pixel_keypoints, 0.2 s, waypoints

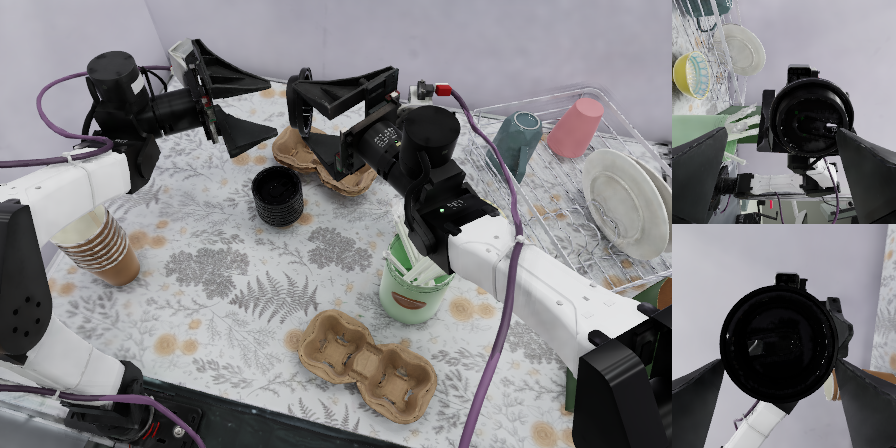R -34 -148 604, -61 -67 41, 4 49 87, 89. L -102 -166 648, 93 -32 21, 2 -51 -86, 91. Camera 750, 0 -52 -85

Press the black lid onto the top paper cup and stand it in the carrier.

R536425521478296527481379515 L352361482428270477440363484
